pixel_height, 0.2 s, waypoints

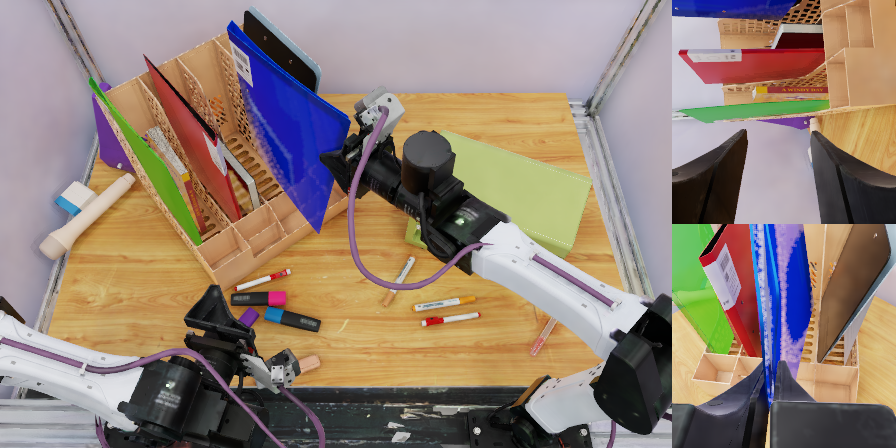R -17 644 502, -73 9 68, 68 10 72, 6. L -177 759 314, 28 19 94, 7 97 -22, 46. Camera 972, -1 86 51, 100 1 0

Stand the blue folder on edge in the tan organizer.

R305137336505501504494 L222303213500500500499
